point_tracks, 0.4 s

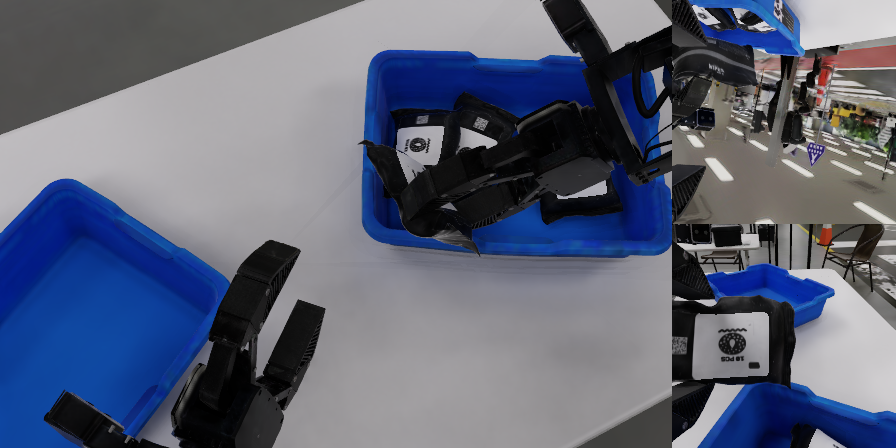R 82 -8 716, -79 40 46, 56 17 81, 73. L -24 31 631, 40 -82 41, -17 -50 -85, 99. Camera 810, 0 -43 -90
0: (549.3, 156.7, 0.660)
1: (402.0, 205.1, 0.679)
2: (450.1, 223.6, 0.754)
10: (238.2, 401.6, 0.582)
11: (289.4, 226.1, 0.581)
12: (319.4, 295.6, 0.682)

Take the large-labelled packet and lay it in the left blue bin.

0: (522.9, 185.3, 0.640)
1: (376.8, 228.4, 0.641)
2: (394.0, 250.5, 0.685)
10: (238.0, 401.7, 0.582)
11: (289.3, 226.5, 0.581)
12: (319.2, 295.4, 0.682)
